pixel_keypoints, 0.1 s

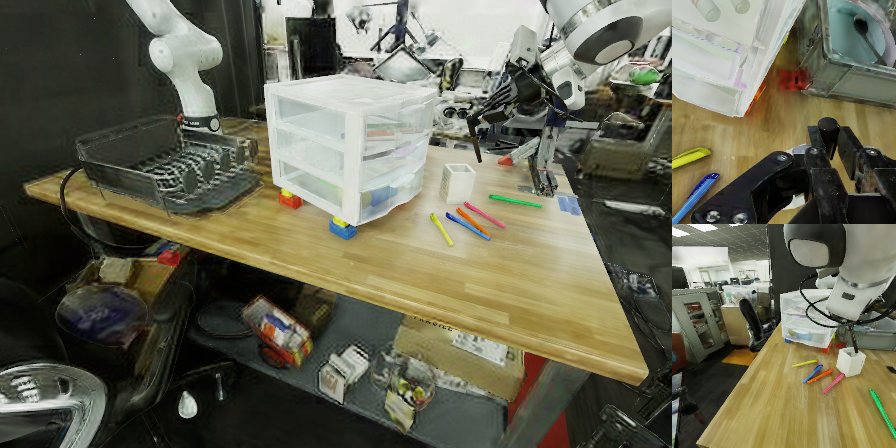R 337 -253 787, -58 30 76, 39 -72 58, 14. Camera 445, 1 -84 -54

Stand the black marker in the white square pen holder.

R686301516634339521637335511
